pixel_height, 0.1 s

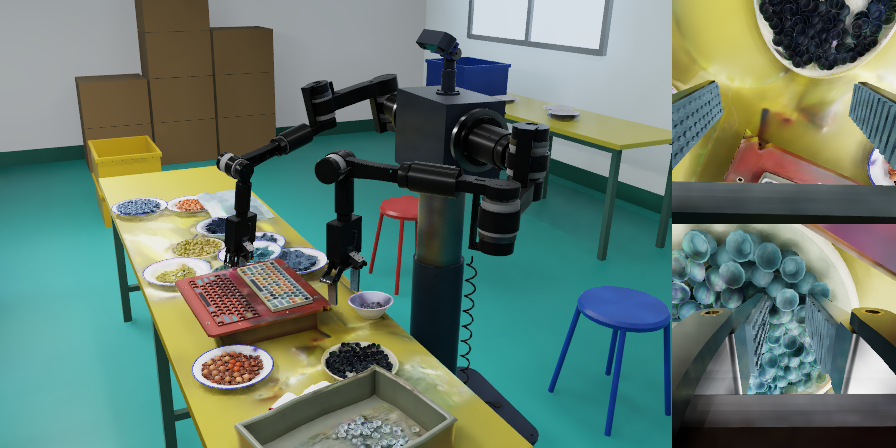R -304 864 1892, -12 99 7, -59 -1 -81, 25. L 20 746 1511, 0 100 -1, -59 0 -81, 83. Camera 899, 0 34 94, 100 0 0

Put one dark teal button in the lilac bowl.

R238277035500500500496 L344297153500500500501
